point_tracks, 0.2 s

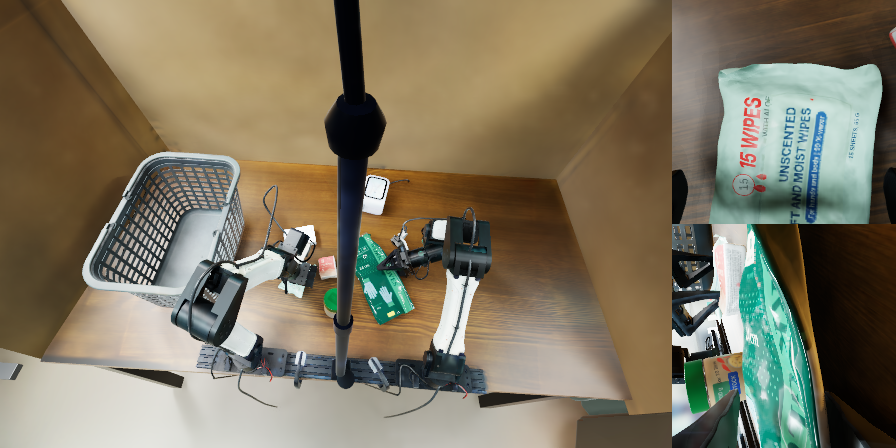R 154 147 1039, -92 33 22, 36 46 81, 46. L -127 162 1024, 7 29 96, 96 24 -14, 96. Camera 979, 1 -54 -84
0: (419.7, 258.0, 1.013)
1: (381.1, 265.7, 1.012)
2: (385.9, 272.7, 1.066)
10: (288.4, 269.0, 0.909)
11: (313.5, 279.5, 1.016)
12: (279.4, 269.9, 1.032)

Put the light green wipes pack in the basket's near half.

0: (419.7, 259.2, 1.006)
1: (381.3, 268.3, 1.010)
2: (386.1, 274.4, 1.058)
10: (289.1, 272.5, 0.915)
11: (312.5, 284.2, 1.020)
12: (280.8, 274.6, 1.036)
